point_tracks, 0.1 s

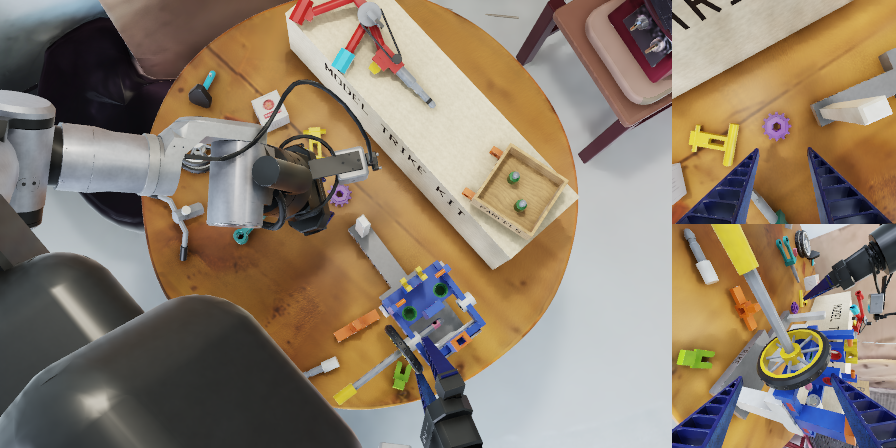R 118 188 1184, -35 -73 59, 2 -63 -78, 90. L -15 -40 1275, 40 6 91, 24 96 -17, 50. Camera 1312, 0 -16 -99
0: (460.1, 438.3, 1.113)
1: (418.8, 381.1, 1.226)
2: (426.3, 340.0, 1.141)
10: (289.1, 189.0, 1.165)
11: (331.9, 219.5, 1.269)
12: (320.4, 174.2, 1.281)

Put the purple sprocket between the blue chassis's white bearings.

0: (460.4, 438.2, 1.113)
1: (418.9, 381.3, 1.227)
2: (426.6, 339.7, 1.140)
10: (290.1, 186.5, 1.169)
11: (332.5, 216.6, 1.273)
12: (321.3, 171.2, 1.284)
